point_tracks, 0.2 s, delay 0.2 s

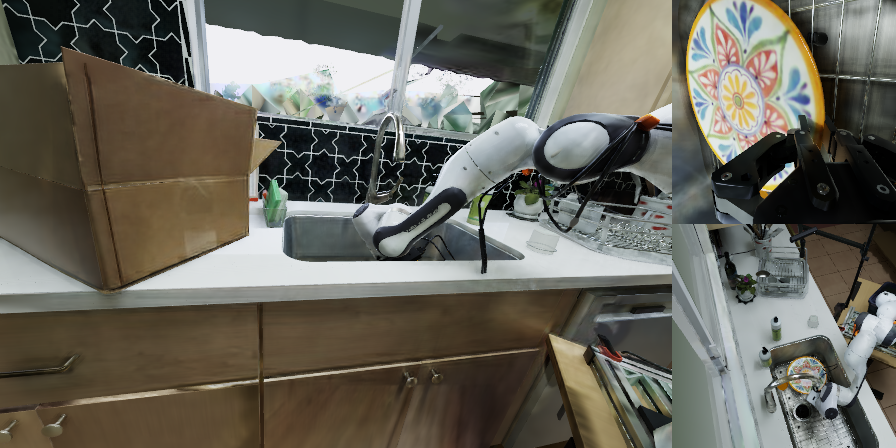R 256 223 842, 52 78 36, -84 53 7, 19. Camera 510, 10 -94 -33
0: (392.0, 261.4, 0.799)
1: (410.9, 282.3, 0.841)
2: (401.6, 287.9, 0.843)

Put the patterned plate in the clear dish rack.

0: (392.7, 255.4, 0.793)
1: (411.6, 276.4, 0.834)
2: (407.1, 279.5, 0.836)
